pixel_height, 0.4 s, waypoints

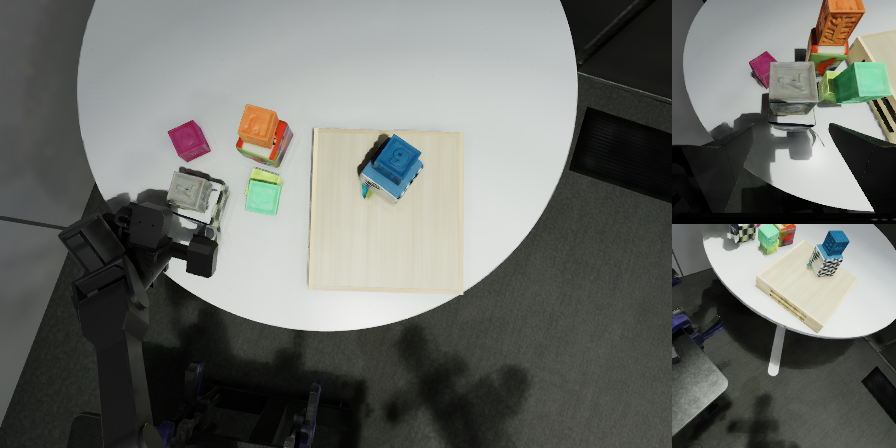R -268 818 87, 15 80 58, 97 0 -25, 86. Camera 942, 0 99 11, 100 0 0

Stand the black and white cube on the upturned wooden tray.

R194208067500499500501
